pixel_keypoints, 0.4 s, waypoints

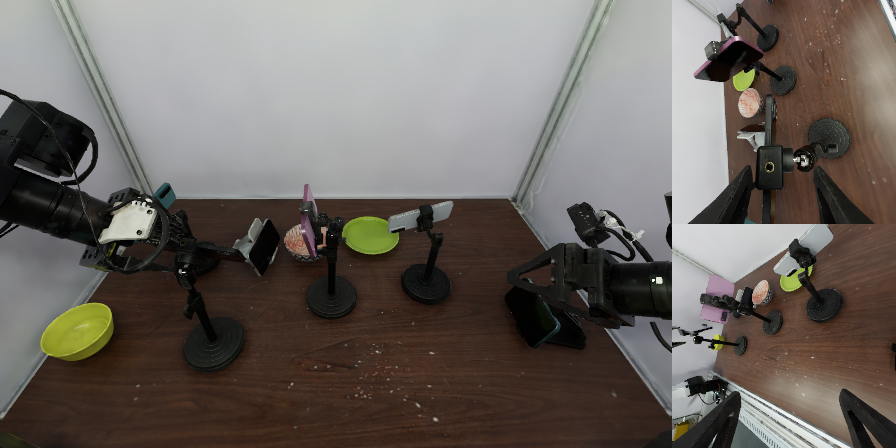R 268 85 432, -57 13 81, 79 37 49, 88. L -241 36 468, 57 38 73, -16 92 -35, 55. Camera 583, 0 -77 -63

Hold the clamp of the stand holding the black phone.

R773540514640534435664562487 L262489541344565547357498537
